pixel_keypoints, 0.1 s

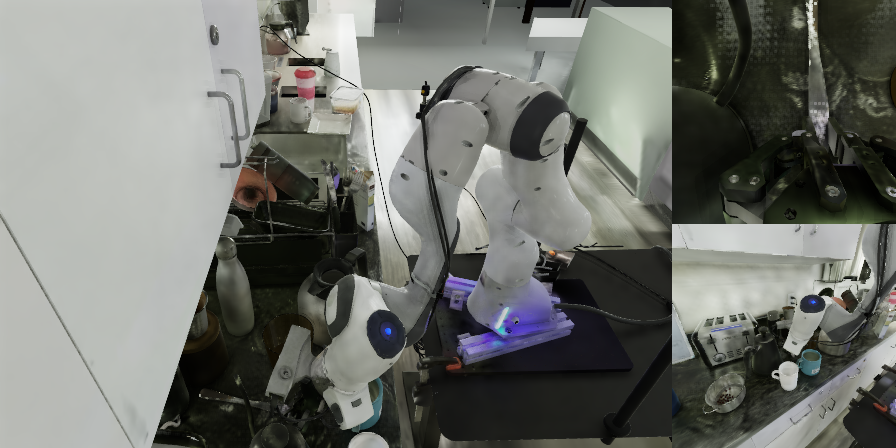R -87 367 879, -48 61 63, 25 -59 76, 19. Camera 993, 0 -79 -62

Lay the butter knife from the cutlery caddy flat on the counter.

R484743500452797493460758507
